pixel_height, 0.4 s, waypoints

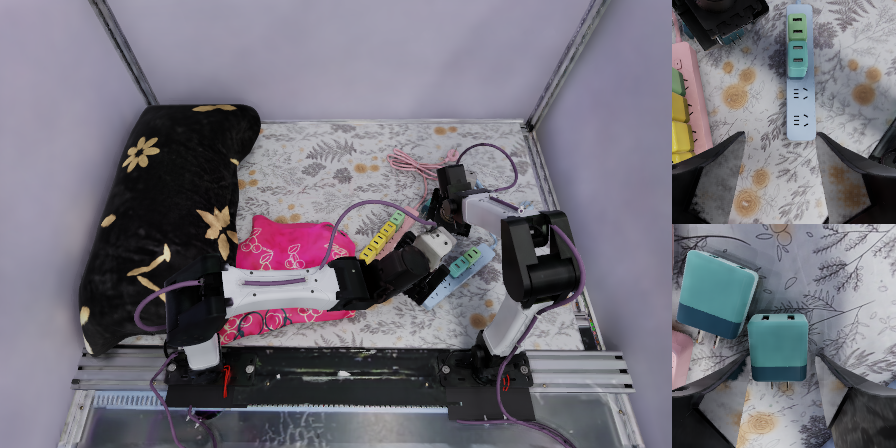R 270 935 542, 14 88 46, 95 0 -30, 57. L 169 792 353, 68 51 53, 61 1 -79, 61. Camera 952, -2 86 51, 100 2 0

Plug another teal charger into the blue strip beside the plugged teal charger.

R445227017500500500496 L423262170486503491501
